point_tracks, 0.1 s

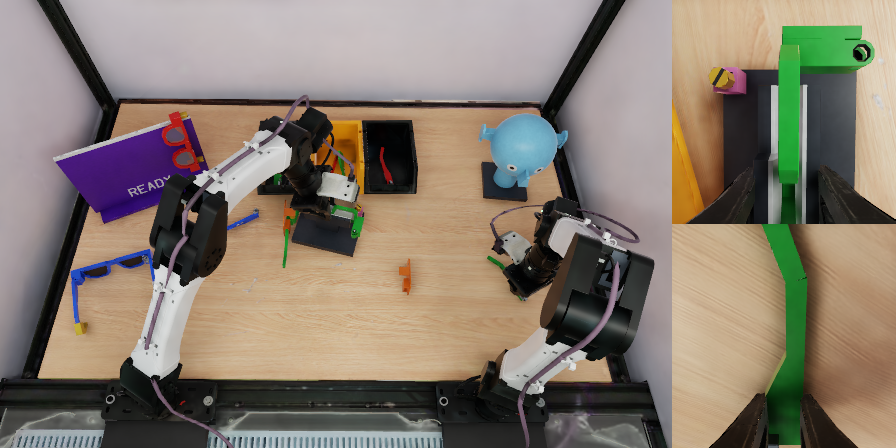R 383 133 1026, -1 49 87, 86 -44 26, 17. L -17 -30 1035, 38 53 76, -25 85 -47, 30. Camera 964, 1 -50 -87
0: (540.0, 263.2, 0.922)
1: (512.0, 291.6, 1.022)
2: (525.4, 283.4, 1.031)
10: (303.7, 175.7, 0.943)
11: (325.0, 220.0, 1.023)
12: (331.0, 200.1, 1.046)

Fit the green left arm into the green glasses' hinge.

0: (539.5, 264.1, 0.923)
1: (514.2, 290.5, 1.024)
2: (521.5, 286.1, 1.029)
10: (305.6, 179.4, 0.923)
11: (332.8, 219.0, 1.005)
12: (335.5, 202.4, 1.023)
